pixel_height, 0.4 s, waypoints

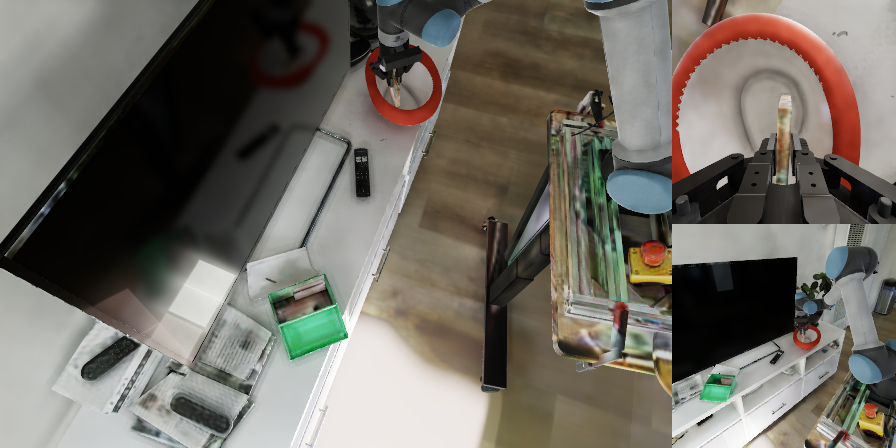R 146 903 896, 11 99 6, -96 12 -25, 12. Camera 1215, -1 89 45, 100 2 0

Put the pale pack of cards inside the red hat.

R394082300500500500489
